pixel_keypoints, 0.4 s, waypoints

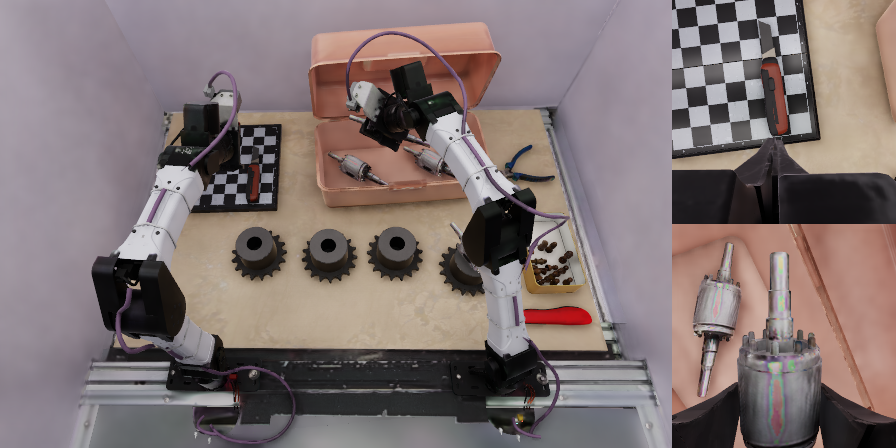R 116 -222 1011, -41 -11 90, 36 -93 5, 54. L -225 -151 962, 9 -33 94, 99 7 -7, 0. Camera 977, -3 -47 -88

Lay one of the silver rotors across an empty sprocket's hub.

R562330271523318285531295273 L381417500405400500396399500
